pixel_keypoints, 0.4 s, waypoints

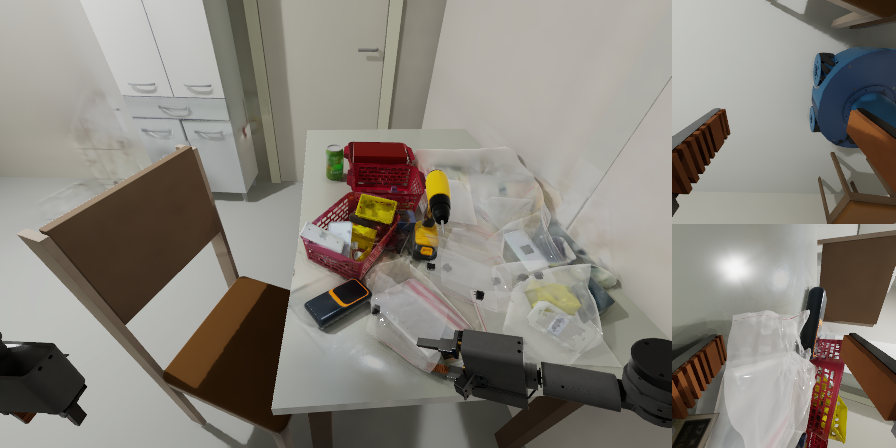R 173 244 538, -83 6 56, -36 -81 -46, 67. L -420 283 430, -3 82 56, 100 4 -1, 68. Base. Camera 575, 0 -77 -64

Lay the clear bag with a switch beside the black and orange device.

R670719488596710481591671474 L168720501248787501189783501 B500500501
